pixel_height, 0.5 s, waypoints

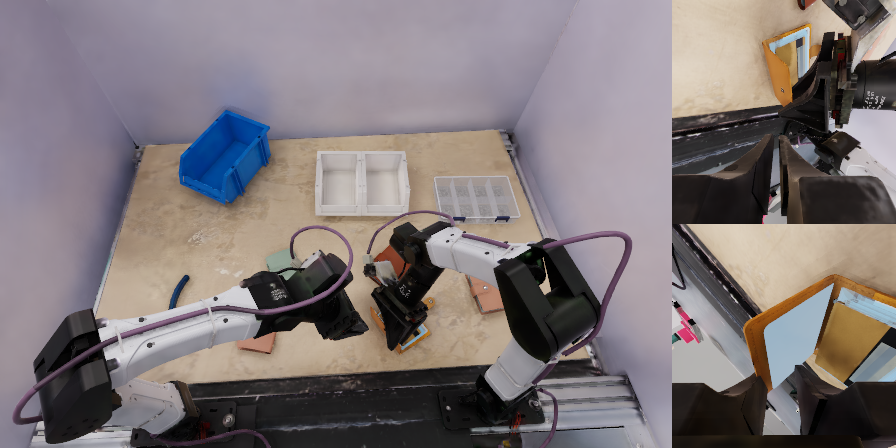R 115 807 228, -47 75 -46, 62 65 43, 27. L 38 734 234, 50 83 24, 75 -56 36, 5. Camera 864, -1 84 54, 100 1 0

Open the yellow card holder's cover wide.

R393340057500501499496 L359326130500500499501
